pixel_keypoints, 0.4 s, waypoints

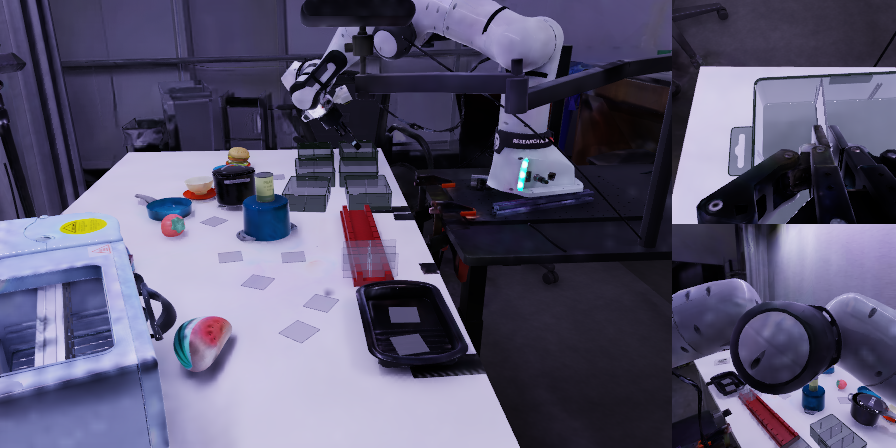R 73 -267 1932, 67 65 37, 9 42 -90, 7. Camera 534, 0 -92 -38

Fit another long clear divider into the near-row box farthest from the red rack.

R498347500521382503522387496
